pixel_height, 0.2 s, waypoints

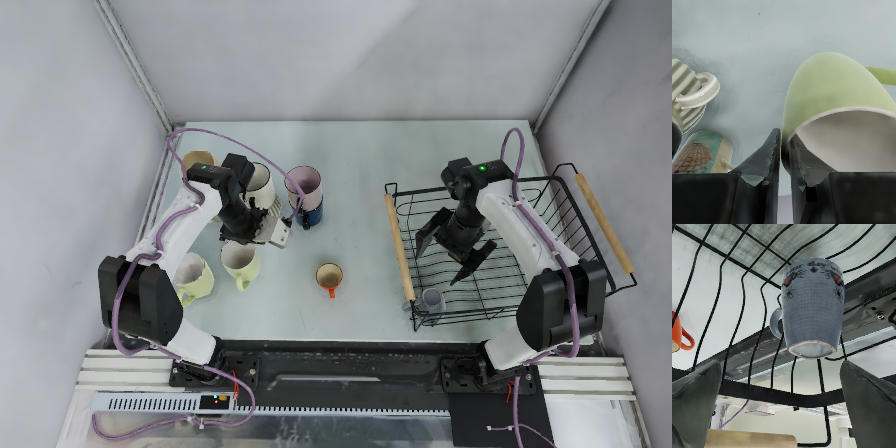R 196 808 368, -12 98 -13, 73 0 -68, 84. L -234 829 448, 21 98 0, -26 5 -96, 5. Camera 966, -3 86 51, 100 3 0

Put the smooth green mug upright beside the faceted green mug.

R442274155490501496501 L242249131491500502495
